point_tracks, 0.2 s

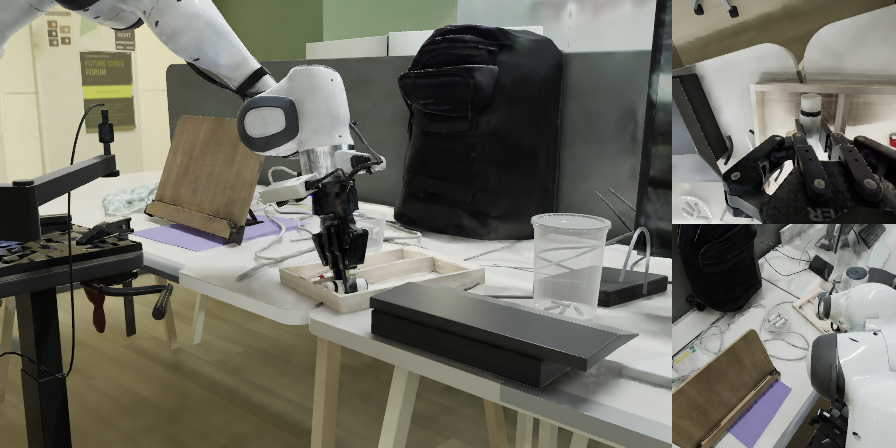R 16 97 1082, 14 99 2, -51 5 86, 23. Camera 337, 0 -98 -21
0: (335.3, 209.9, 1.079)
1: (353.2, 285.4, 1.063)
2: (339.1, 284.7, 1.100)

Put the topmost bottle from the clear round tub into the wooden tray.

0: (342.0, 210.7, 1.072)
1: (357.5, 286.2, 1.067)
2: (350.5, 286.0, 1.084)
